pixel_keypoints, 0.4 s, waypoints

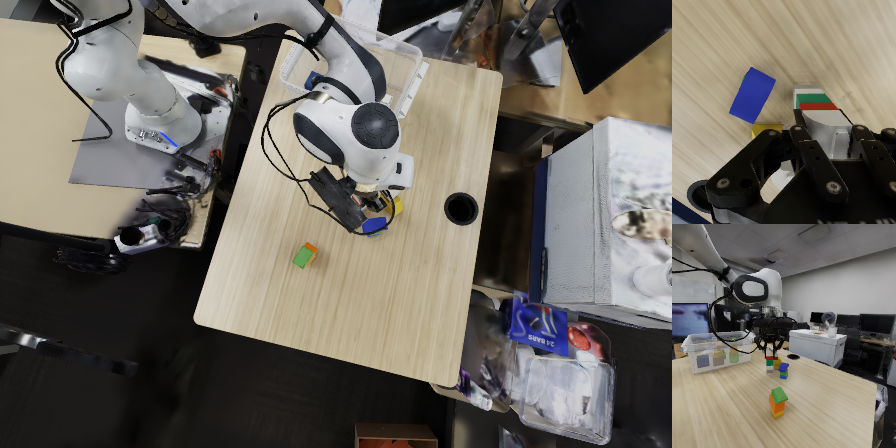R 59 -66 799, 1 21 98, -62 -77 17, 32. Camera 876, 0 -22 -98

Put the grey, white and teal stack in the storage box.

R547293345540353372539340366
